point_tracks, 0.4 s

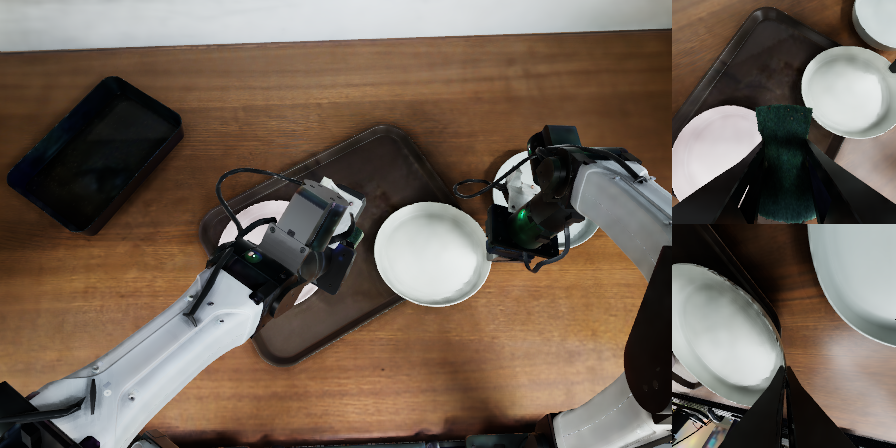R 245 48 773, -22 44 87, 97 21 14, 3. L -5 33 716, 30 -10 95, 87 43 -23, 40. Camera 789, -1 -36 -93
0: (536.8, 220.2, 0.669)
1: (486.2, 253.2, 0.772)
2: (499.7, 256.1, 0.775)
10: (302.2, 260.8, 0.602)
11: (350.6, 256.0, 0.709)
12: (314.7, 237.9, 0.723)

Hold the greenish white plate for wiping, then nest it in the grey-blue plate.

0: (579.5, 196.2, 0.626)
1: (517.8, 228.2, 0.732)
2: (529.8, 231.7, 0.735)
10: (302.2, 260.8, 0.602)
11: (349.6, 255.5, 0.709)
12: (315.6, 238.4, 0.722)
